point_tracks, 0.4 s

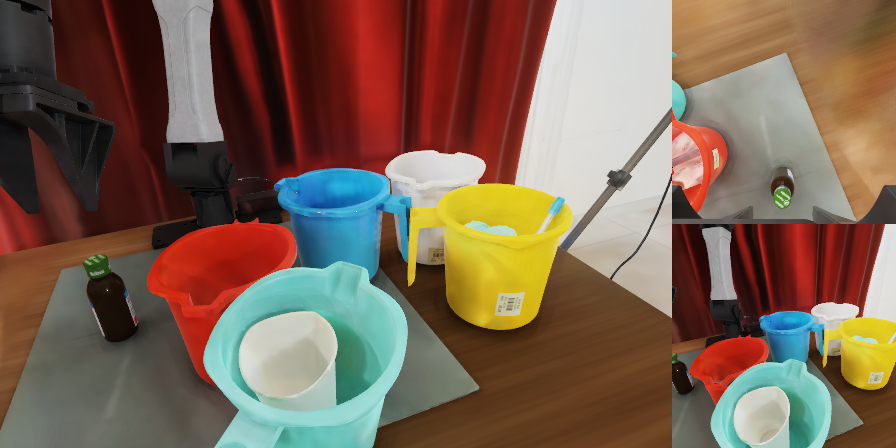R -247 -22 389, 5 100 4, -100 5 6, 52. Camera 310, -7 -89 -45
0: (51.2, 63.7, 0.384)
1: (100.0, 197.1, 0.387)
2: (23.0, 201.0, 0.391)

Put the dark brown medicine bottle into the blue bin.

0: (57.0, 77.6, 0.394)
1: (113.4, 206.7, 0.408)
2: (38.2, 211.0, 0.412)
